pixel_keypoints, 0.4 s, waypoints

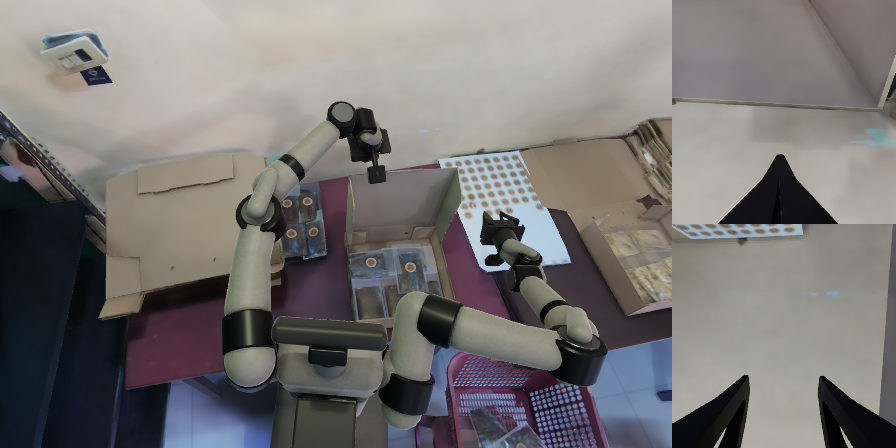R 441 -24 1142, 1 -63 78, -100 -2 0, 44. L 79 -178 1108, -6 29 96, -98 15 -10, 0. Camera 1263, 1 -52 -86

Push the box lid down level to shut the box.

R669530500669488500644487500 L535375511525409510532407510
